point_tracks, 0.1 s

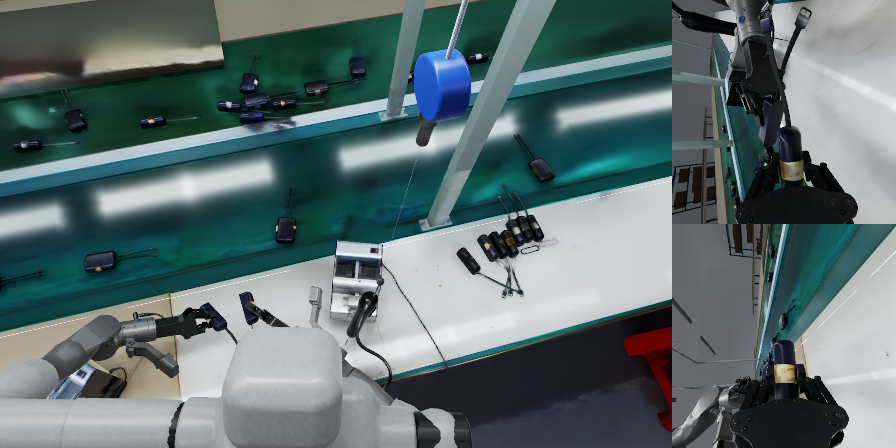R -222 221 1201, -81 -42 40, 20 44 87, 27. L -321 247 1172, 85 -5 53, -28 80 53, 28. Camera 1296, 2 -46 -89
0: (286.9, 331.1, 1.153)
1: (248.6, 305.0, 1.180)
2: (255.1, 310.0, 1.221)
10: (162.6, 327.9, 1.109)
11: (210.2, 326.1, 1.185)
12: (212.7, 313.5, 1.159)

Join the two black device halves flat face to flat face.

0: (285.8, 332.6, 1.160)
1: (247.7, 306.6, 1.182)
2: (250.2, 310.5, 1.210)
10: (162.4, 324.6, 1.108)
11: (211.3, 322.3, 1.174)
12: (213.1, 314.9, 1.154)
